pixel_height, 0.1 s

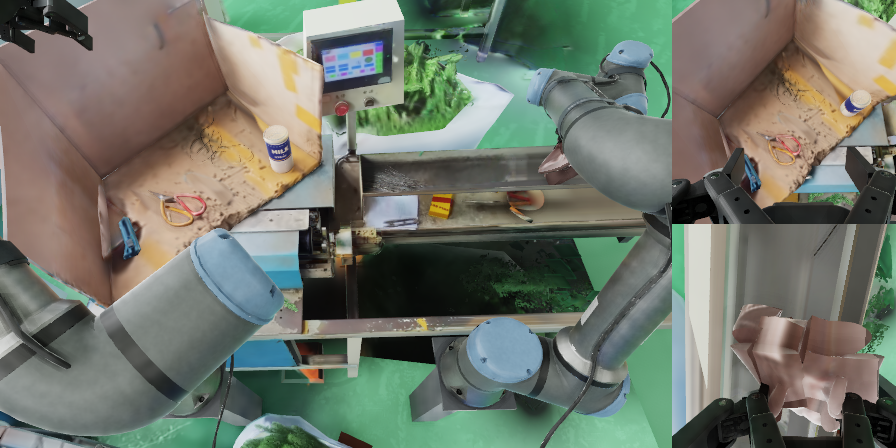R 616 806 728, 2 100 0, 15 0 -99, 48. L -435 349 554, 2 87 48, 100 -2 1, 87. Camera 860, -2 85 53, 100 2 0

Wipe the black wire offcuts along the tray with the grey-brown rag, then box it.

R567159037500499502463 L063046511500500500501
